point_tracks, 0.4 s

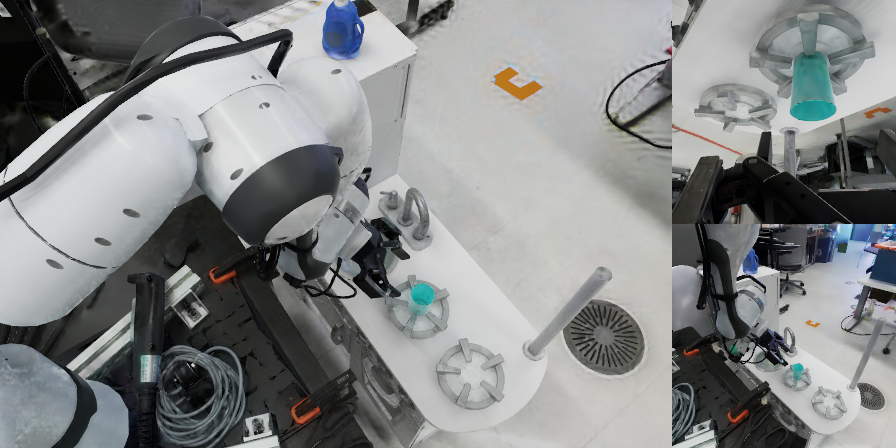R 125 102 1084, 65 55 53, 27 -81 52, 80. Camera 1113, 0 -52 -86
0: (362.1, 243.5, 1.021)
1: (395.2, 299.6, 1.059)
2: (406.3, 254.8, 1.110)

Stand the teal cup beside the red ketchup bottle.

0: (362.0, 247.5, 1.033)
1: (396.8, 302.0, 1.069)
2: (407.4, 257.4, 1.119)
